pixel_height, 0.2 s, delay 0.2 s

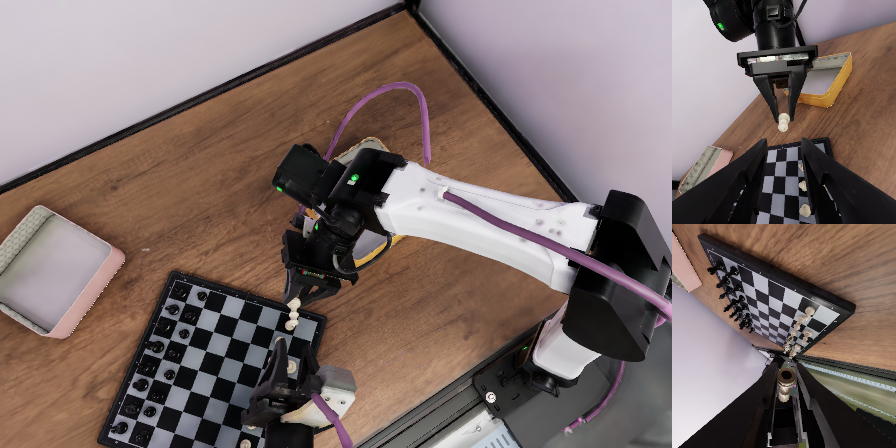R -49 615 113, -45 73 -51, 88 46 -11, 18. L -46 585 37, 0 34 94, 84 51 -18, 33. Camera 750, 1 94 34, 100 -2 0

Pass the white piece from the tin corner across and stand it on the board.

R293297152499501505495 L293349179507496496499
